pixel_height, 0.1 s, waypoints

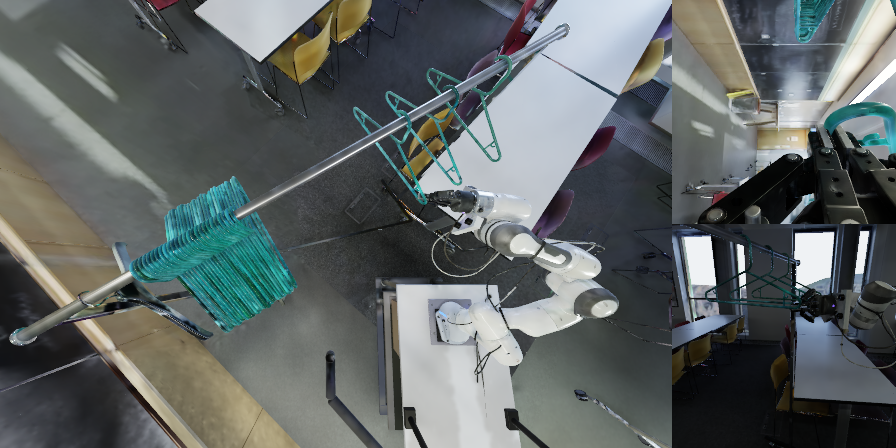R 289 687 228, -99 2 13, -2 -100 0, 6. Camera 1329, 0 98 19, 100 0 0

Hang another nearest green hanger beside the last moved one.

R423197648501501502494
